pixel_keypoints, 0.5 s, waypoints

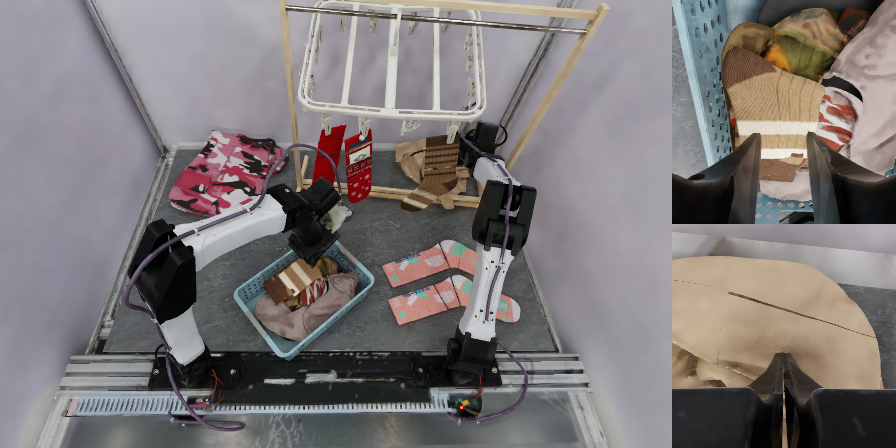R 368 -228 1145, -15 -44 88, 99 -11 12, 0. L -65 85 883, 19 39 90, 70 59 -41, 31. Camera 891, 2 -57 -82

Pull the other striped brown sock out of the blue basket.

R632413504611397503617396503 L460526500480559502468542498
